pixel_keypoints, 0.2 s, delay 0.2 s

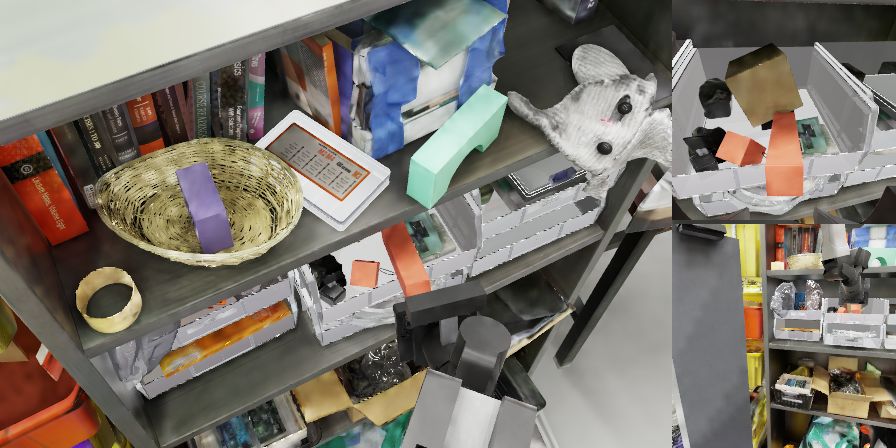R 122 126 1003, -20 -60 78, 97 -23 7, 55. Camera 1134, 0 -53 -85

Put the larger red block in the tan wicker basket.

R616724500564633498613616498
